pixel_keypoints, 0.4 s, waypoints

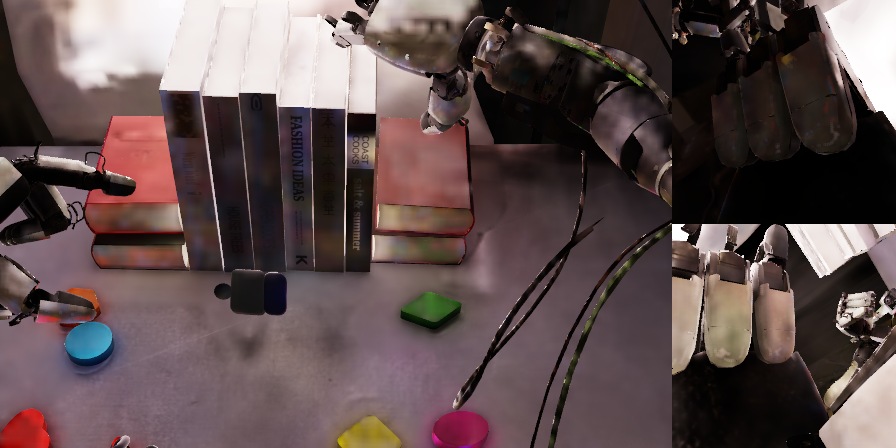R 54 -150 896, -49 45 75, 73 68 7, 98, tips 32 135 72, 36 9 81, 25 77 8, 41 75 -4, 54 73 -18. L -216 20 825, 97 20 -13, 23 -93 30, 96, tips 30 -133 79, 29 -9 84, 24 -73 13, 39 -71 1, 53 -71 -12. Camera 796, 0 -71 -71

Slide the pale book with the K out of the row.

R553110548482155572574242551
